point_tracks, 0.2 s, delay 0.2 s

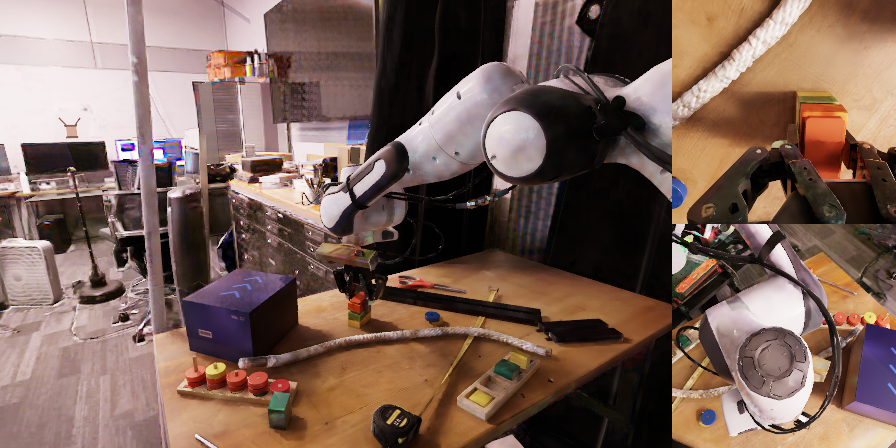R 61 202 921, 3 97 26, -86 -10 50, 33. Camera 469, -2 -97 -25
0: (359.9, 260.3, 0.890)
1: (370.5, 308.5, 0.908)
2: (351.3, 303.8, 0.934)

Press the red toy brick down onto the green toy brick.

0: (359.9, 260.8, 0.891)
1: (373.8, 310.1, 0.902)
2: (347.1, 303.5, 0.940)
